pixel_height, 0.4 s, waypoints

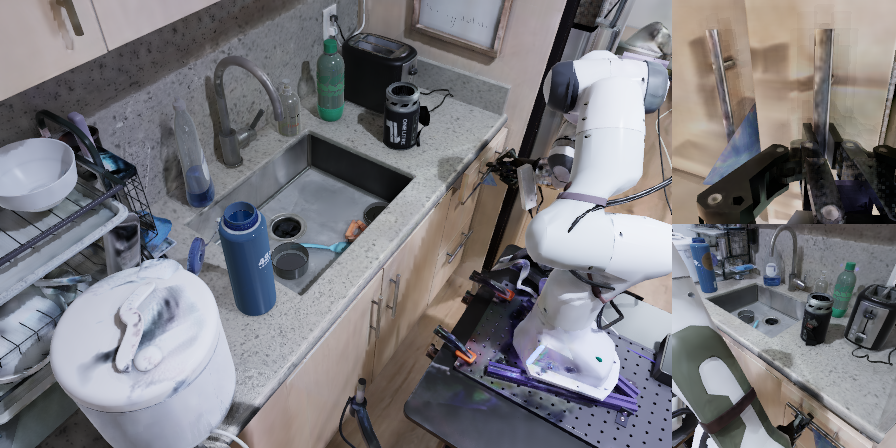R 498 1030 1276, -68 40 62, -29 -92 28, 13. Camera 1095, 0 71 70, 100 0 0

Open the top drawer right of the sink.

R532183065499502498487
